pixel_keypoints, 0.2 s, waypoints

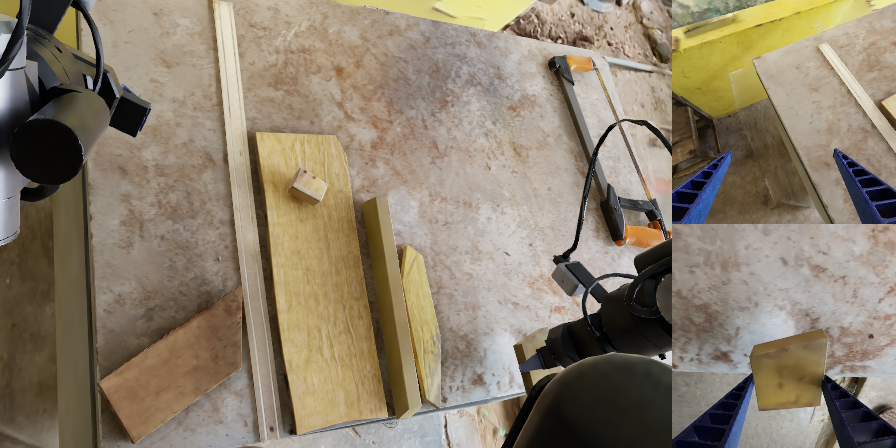R 294 198 877, -44 39 81, 86 -7 50, 66. L -253 -152 577, -16 -39 91, 86 40 33, 103. Camera 706, 46 -31 -83

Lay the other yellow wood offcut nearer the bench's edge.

R763677510687710521708701497 L198296500299308501165209499
